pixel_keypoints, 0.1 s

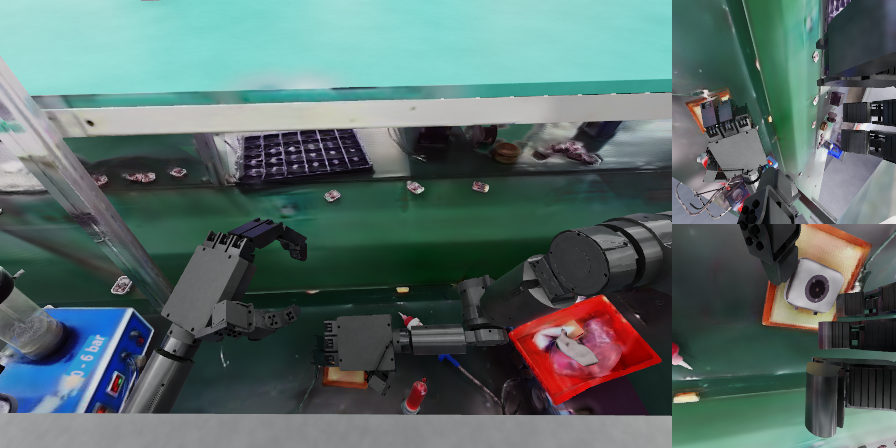R 31 279 696, 4 45 89, 87 42 -25, 39, tips -58 -61 140, -72 -120 139, -35 -109 116, -6 -90 65. L -73 89 490, 71 38 60, -1 -84 54, 70, tips -58 72 136, -71 149 129, -49 175 130, -11 105 32. Base. Camera 755, 0 -66 -75

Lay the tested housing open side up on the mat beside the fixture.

R514678485503679486525697488t500500500i500500500m500500500r500500499 L380550500455546502450632497t500500500i500500500m500500500r500500500
